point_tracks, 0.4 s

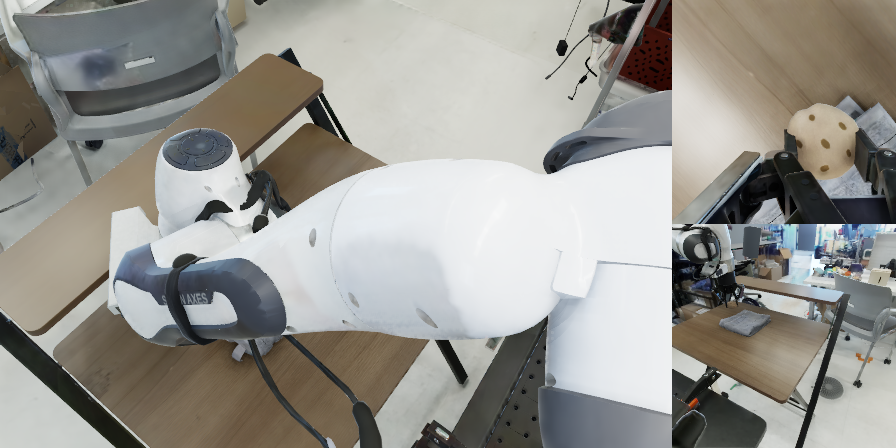R -206 125 827, -20 59 79, -19 -81 55, 43. Camera 812, 0 -58 -81
0: (196.4, 265.8, 0.733)
1: (197.1, 328.6, 0.809)
2: (194.8, 290.0, 0.844)

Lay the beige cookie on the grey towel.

0: (238.7, 239.1, 0.747)
1: (233.2, 291.9, 0.834)
2: (231.9, 278.4, 0.847)
